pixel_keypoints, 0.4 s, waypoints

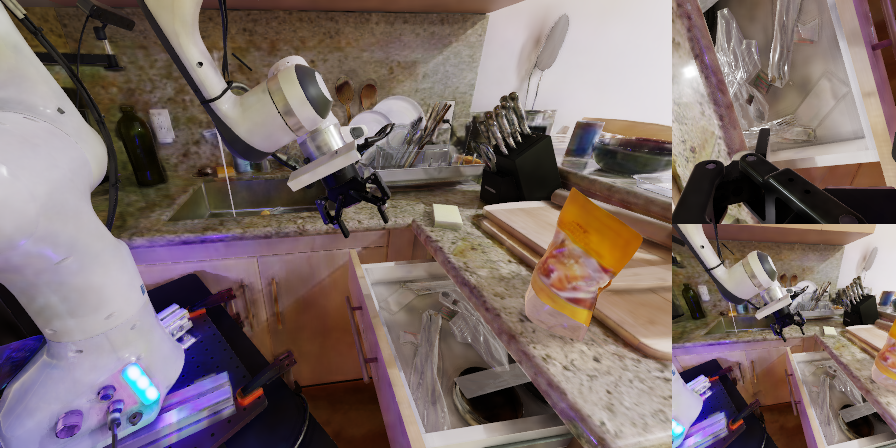R 66 13 582, 46 86 24, -85 34 40, 88. Camera 513, -1 -89 -46

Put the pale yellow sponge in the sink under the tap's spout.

R588384583614453651565457628
